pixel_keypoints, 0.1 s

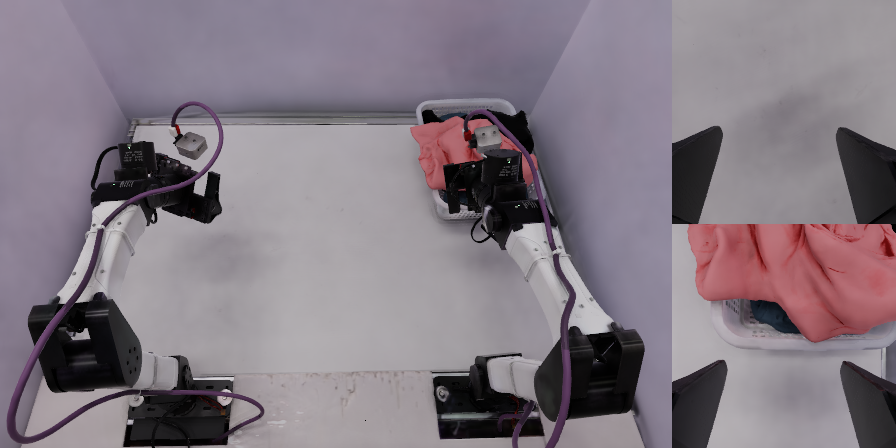R 297 -70 917, 9 -39 92, 97 -16 -17, 91. L -288 -50 928, 32 -18 93, 91 32 -25, 91. Camera 948, 1 -52 -86

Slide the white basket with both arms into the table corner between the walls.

R653481501614455501668444500
